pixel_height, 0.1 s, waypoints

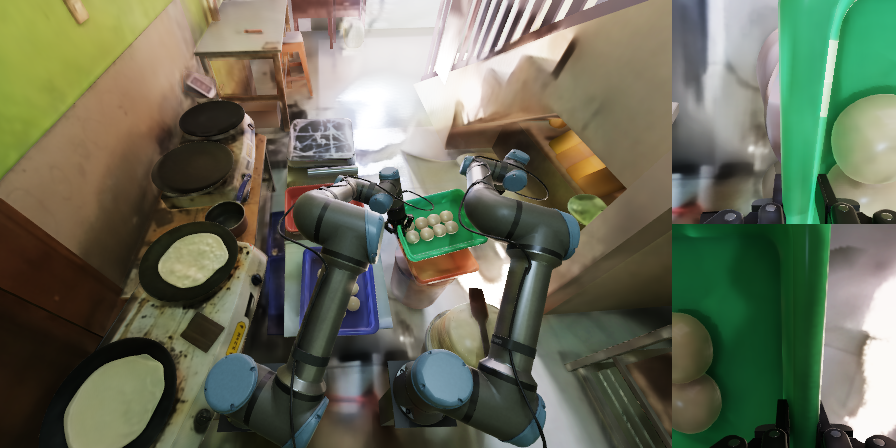R 603 998 824, -26 96 -13, 91 29 31, 17. L 275 1019 738, 28 94 -21, 95 -23 20, 23. Camera 1053, 0 79 62, 100 1 0

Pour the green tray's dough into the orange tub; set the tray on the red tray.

R472214063500500500483 L401232042500500499477
